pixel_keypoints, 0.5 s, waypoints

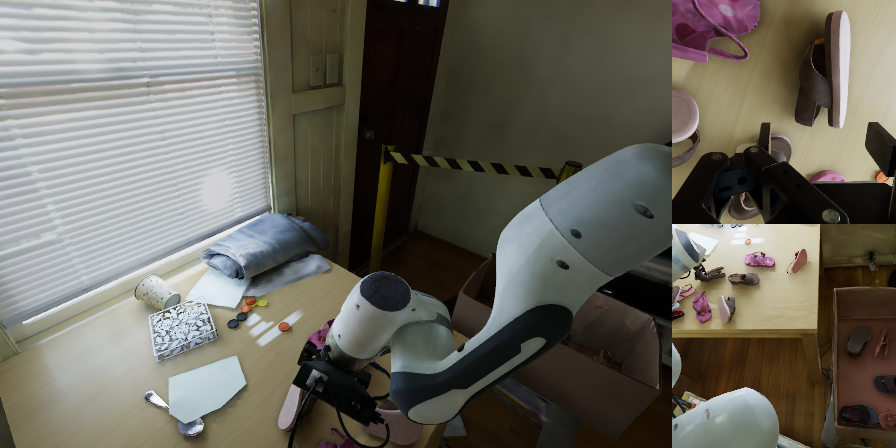R -25 333 683, -28 70 65, -89 -45 10, 72. Camera 754, 3 -85 -52

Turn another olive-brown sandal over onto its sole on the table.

R500735450493776470456745447
